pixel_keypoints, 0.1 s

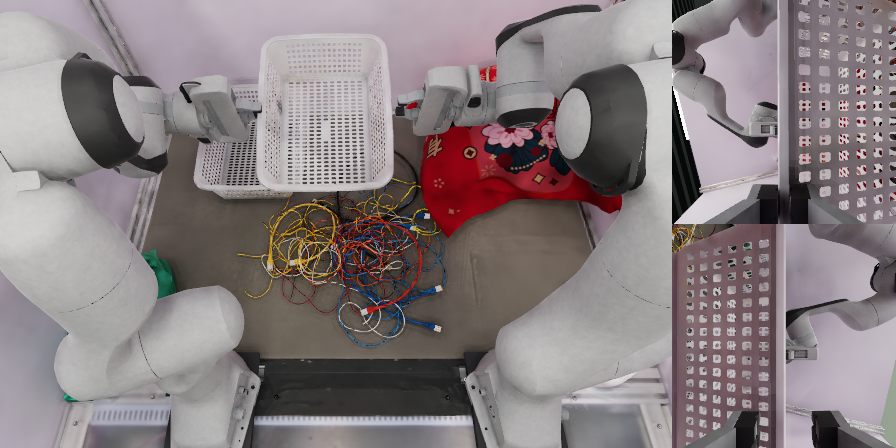R 133 -237 871, -100 3 1, -2 -27 -96, 29. L -160 -230 876, 100 -3 -2, 3 27 96, 6. Camera 961, -3 -49 -87

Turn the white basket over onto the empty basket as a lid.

R617323503556336506559315500 L364334500423335497420327504
